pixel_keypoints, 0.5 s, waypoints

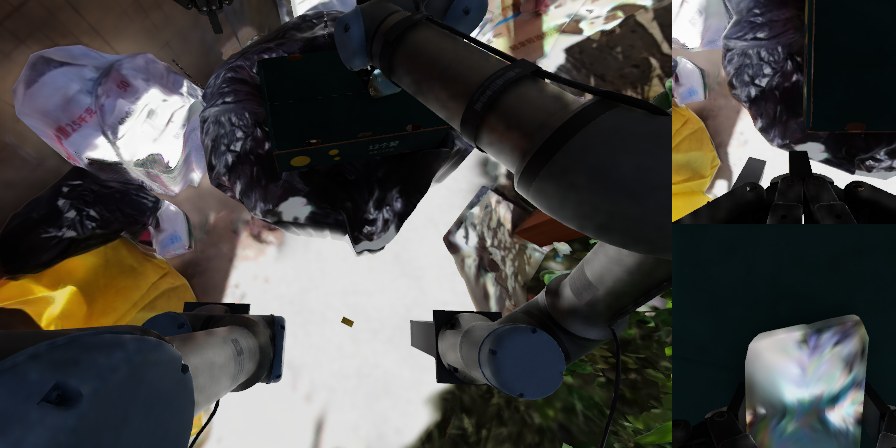R 105 -352 734, -7 27 96, 90 -41 18, 72. L -177 -297 447, -6 27 96, 98 -19 12, 0. Camera 1202, -2 -27 -96

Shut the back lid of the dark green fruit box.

R554224510533291513551281504 L346098500388198500374200500
